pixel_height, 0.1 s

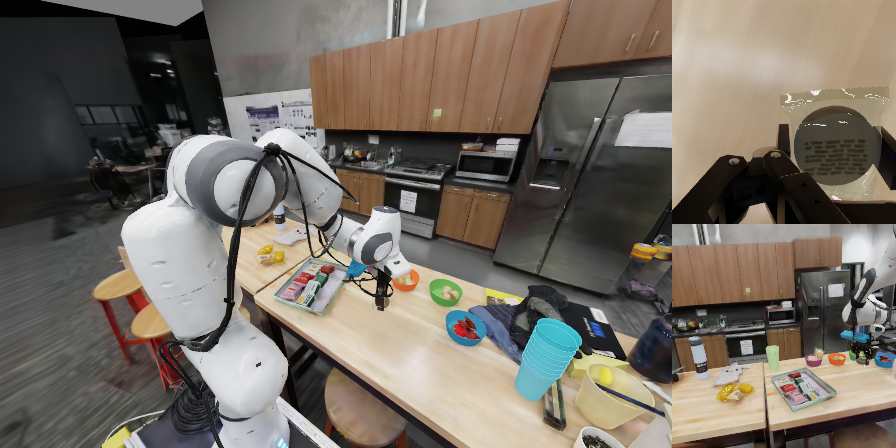R 126 590 583, 0 100 0, 32 0 95, 55. Camera 701, -2 44 90, 100 5 0

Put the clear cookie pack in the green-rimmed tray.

R379300111500495500460
